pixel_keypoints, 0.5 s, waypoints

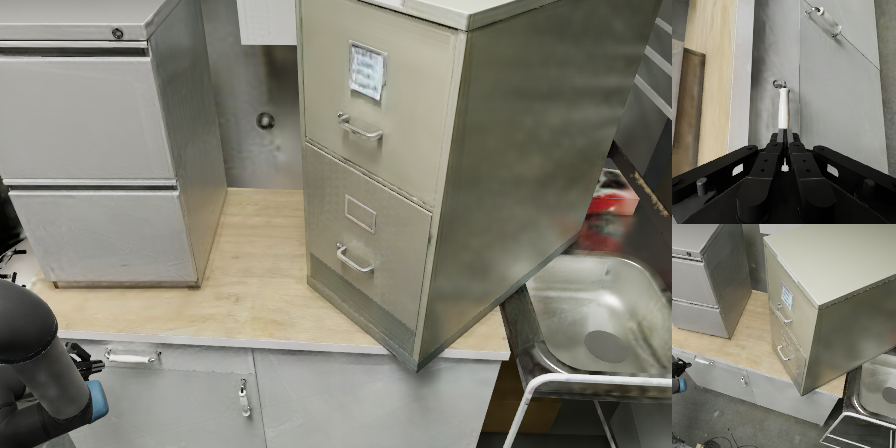R -552 327 1216, 41 9 91, -4 100 -8, 1. Camera 976, 0 -79 -61

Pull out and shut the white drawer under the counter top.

R220721513268694513266724511
